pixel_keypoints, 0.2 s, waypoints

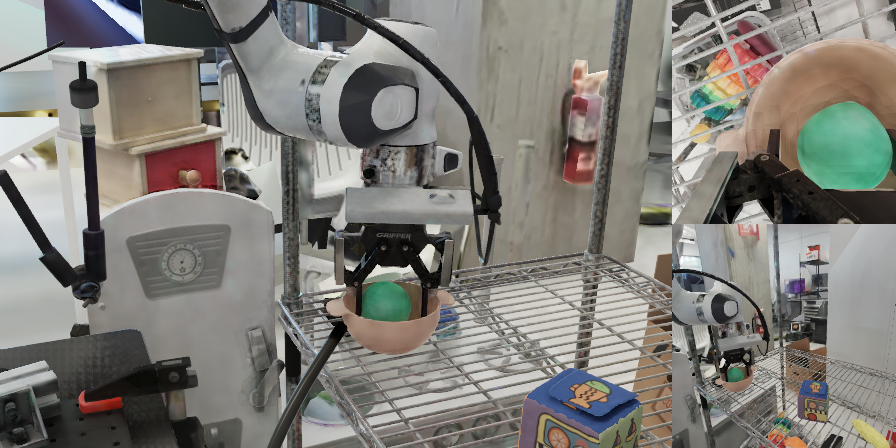R 67 107 956, -2 95 33, -100 -2 0, 75. Camera 450, 0 -94 -33

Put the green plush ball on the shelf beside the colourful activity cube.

R558494501596631500515630502
